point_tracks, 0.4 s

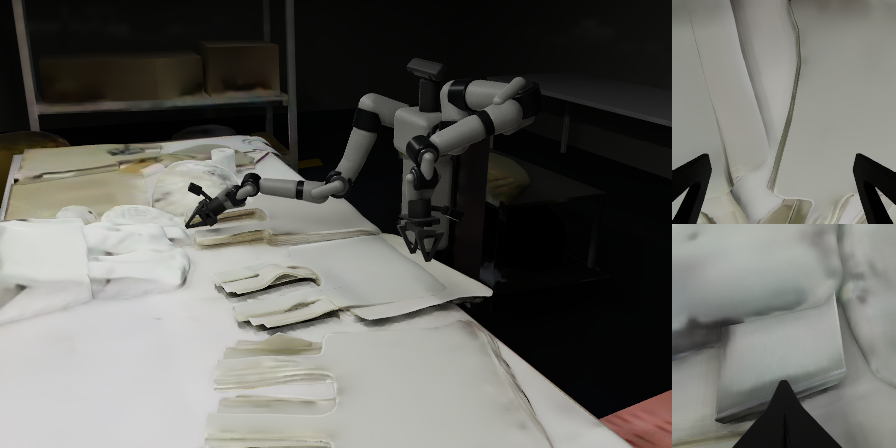R -482 4 2225, -83 56 4, -18 -33 93, 0. L 205 70 1655, 4 98 18, 28 17 -94, 89. Camera 820, 0 -94 -34
0: (219.0, 204.8, 2.221)
1: (188.8, 226.4, 2.216)
2: (188.9, 224.3, 2.234)
10: (419.3, 204.3, 1.633)
11: (429.5, 257.7, 1.604)
12: (411.7, 248.5, 1.707)

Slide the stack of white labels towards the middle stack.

0: (215.8, 201.4, 2.220)
1: (185.2, 222.5, 2.214)
2: (185.3, 220.4, 2.233)
10: (419.3, 204.2, 1.633)
11: (429.6, 257.7, 1.603)
12: (411.5, 248.4, 1.707)
